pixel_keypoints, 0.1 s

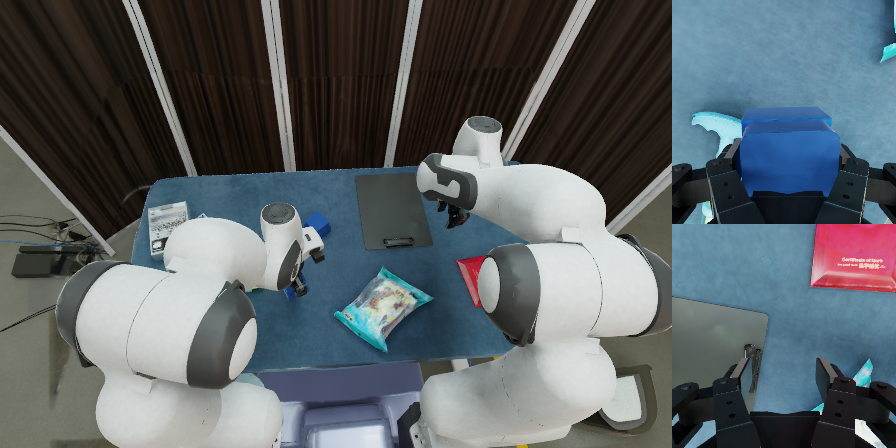R 304 -23 1092, -1 56 83, 27 80 -54, 50. L -117 161 1094, 1 56 83, 48 72 -50, 60. Camera 1098, 1 -56 -83

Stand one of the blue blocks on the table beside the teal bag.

R621446500603471502616505498 L473539527478580533471564515
